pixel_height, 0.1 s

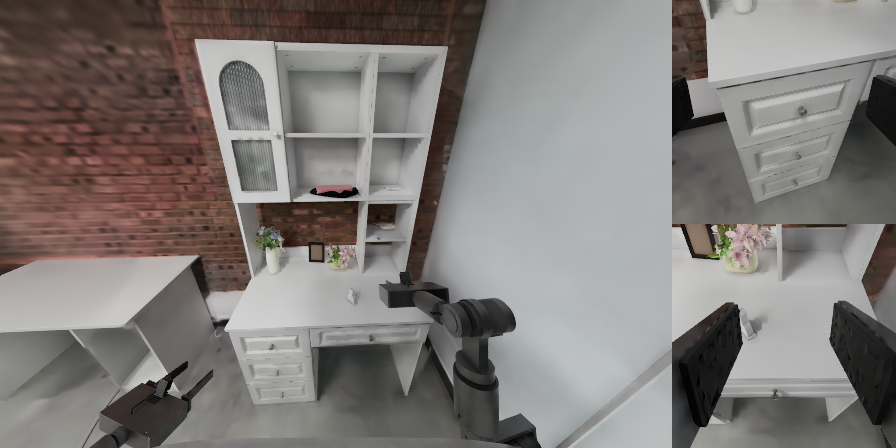R 210 466 518, -5 50 86, 100 -1 6, 45. L -444 673 350, 24 35 91, 97 0 -26, 94. Base. Head 0 24. Camera 814, 0 41 91, 100 0 0

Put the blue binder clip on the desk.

R395284348500500500499 L196372141 B510501497
